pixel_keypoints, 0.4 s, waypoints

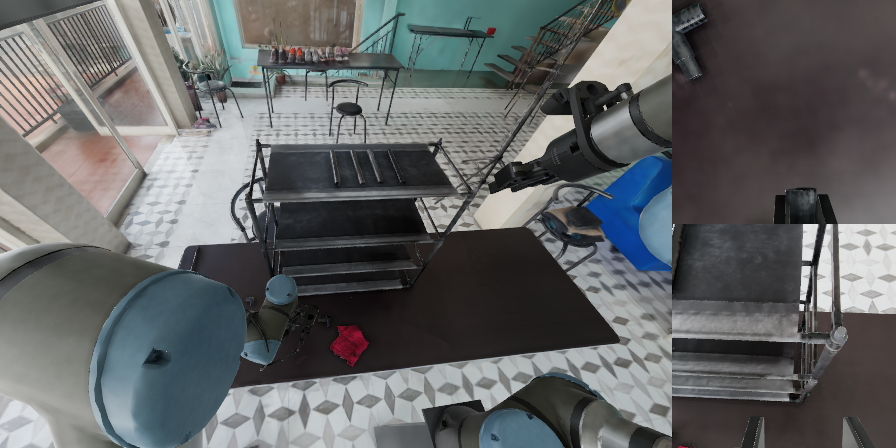R 344 -76 481, -12 20 97, 99 -8 14, 45. L -159 357 822, -6 65 76, -31 71 -64, 16. Camera 952, 6 -65 -76

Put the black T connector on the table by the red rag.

R731403500653446499683443501 L484654507481674513484666500
